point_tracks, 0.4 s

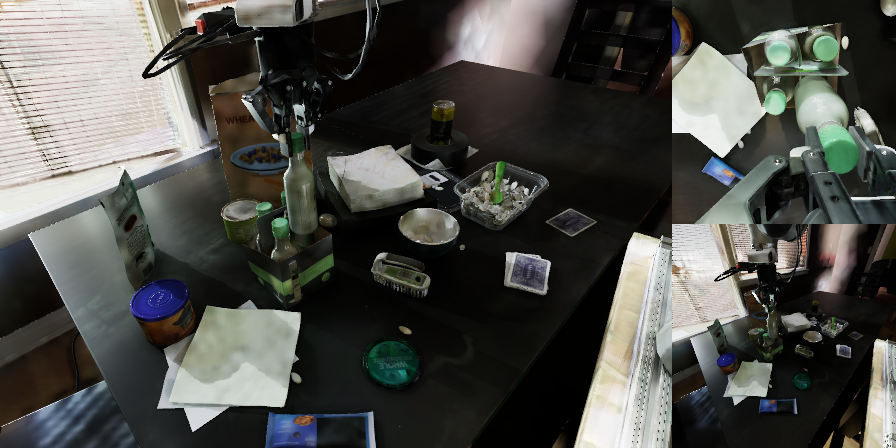R -60 -116 592, 3 82 57, 77 -38 51, 27. Camera 540, -5 -80 -60
0: (287.2, 59.0, 0.523)
1: (281.8, 149.7, 0.580)
2: (308.1, 140.7, 0.604)

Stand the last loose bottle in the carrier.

0: (290.0, 88.4, 0.546)
1: (292.2, 168.9, 0.613)
2: (302.9, 164.7, 0.623)
